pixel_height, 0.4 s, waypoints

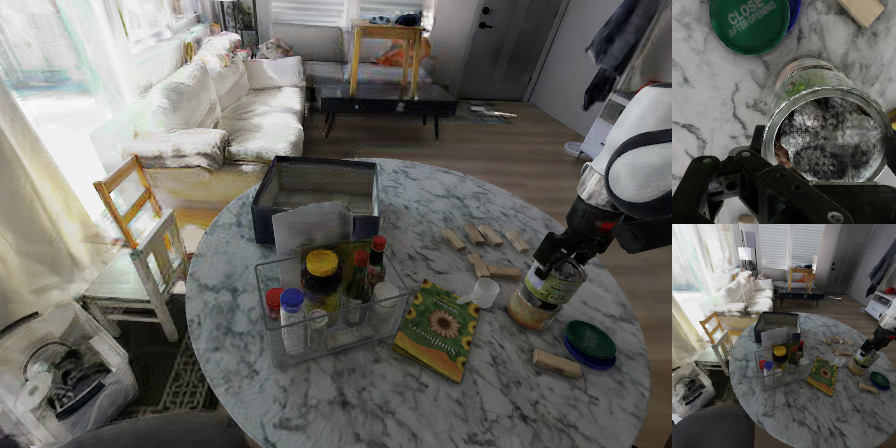R 448 438 432, 0 100 -2, -95 -1 -31, 84. Camera 566, 3 62 78, 100 -5 0

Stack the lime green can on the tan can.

R552278115502499500461
